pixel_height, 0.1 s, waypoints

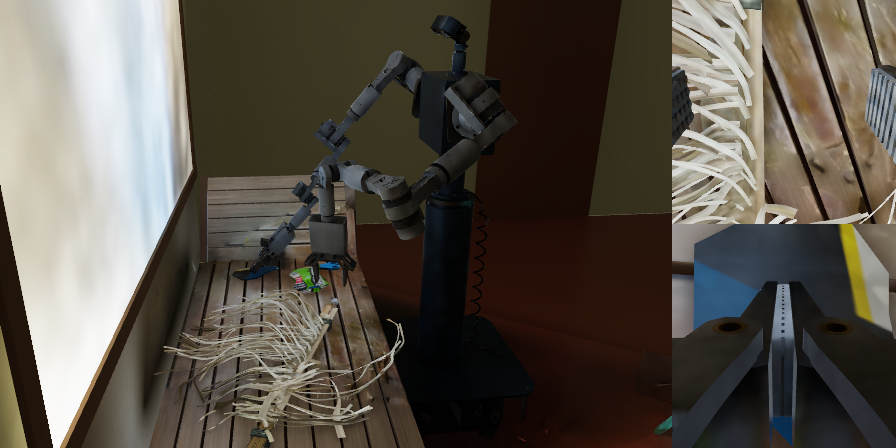R -294 885 1956, -66 74 -11, -18 -1 98, 0. L -14 710 1486, 4 99 17, 97 0 -24, 71. Camera 909, 0 34 94, 100 0 0

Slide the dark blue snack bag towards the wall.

R254271023499498501500 L331281199500499500499
